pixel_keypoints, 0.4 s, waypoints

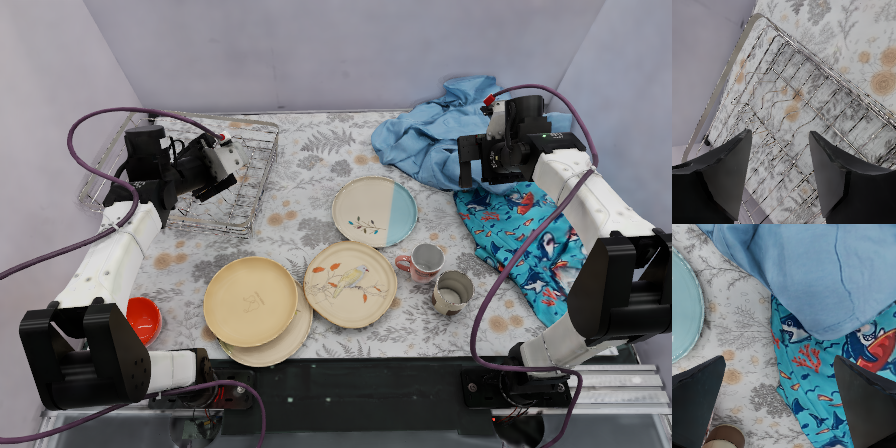R 315 -100 860, -5 -10 99, 99 -11 4, 91. L -240 -118 821, 47 -38 80, 45 88 15, 50. Camera 849, -2 -51 -86

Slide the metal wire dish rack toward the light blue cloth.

L323489451380512452380470466
